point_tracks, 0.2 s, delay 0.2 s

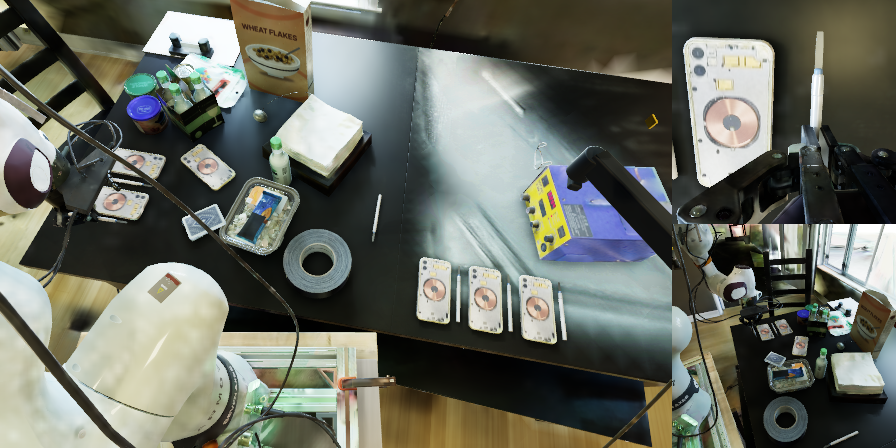R -557 -18 817, -8 44 89, -13 88 -45, 8. Camera 809, 4 -44 -90
0: (61.2, 188.2, 0.710)
1: (95.9, 210.7, 0.824)
2: (90.6, 221.4, 0.811)

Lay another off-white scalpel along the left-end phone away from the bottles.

0: (64.7, 190.4, 0.743)
1: (99.4, 213.4, 0.855)
2: (95.5, 220.7, 0.846)
